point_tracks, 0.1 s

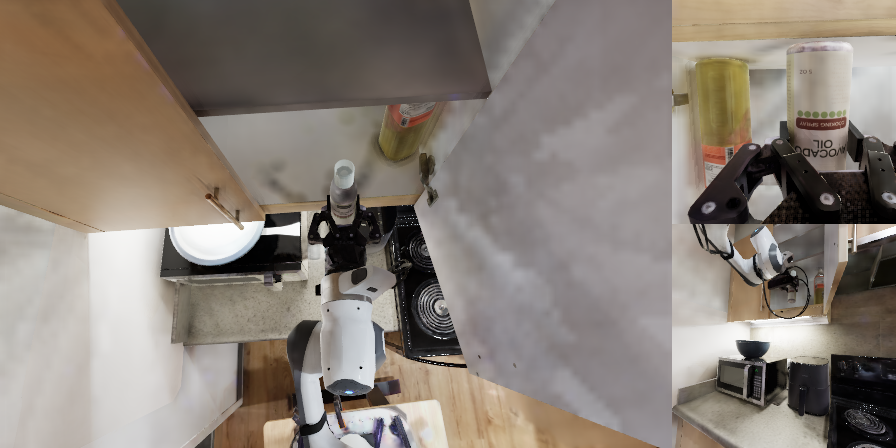R 15 -48 646, -1 -87 50, -100 2 0, 53. Camera 1351, 0 -29 -96
0: (344.8, 254.4, 0.586)
1: (361.3, 200.3, 0.646)
2: (325.3, 200.8, 0.646)

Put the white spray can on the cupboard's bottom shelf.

0: (341.9, 227.6, 0.595)
1: (347.5, 174.5, 0.649)
2: (330.8, 175.1, 0.648)
